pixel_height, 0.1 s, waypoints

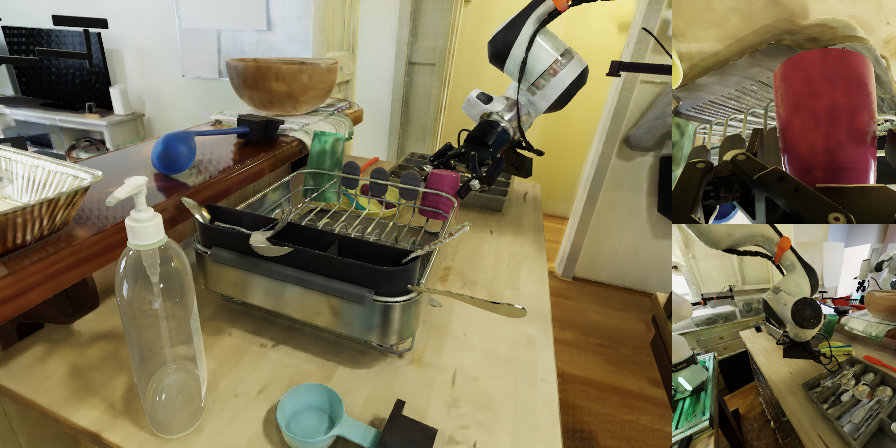R 211 280 729, -67 60 -44, 51 -7 -86, 84. Camera 389, 1 44 90, 100 -3 0

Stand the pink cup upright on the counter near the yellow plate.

R441192106501502501499
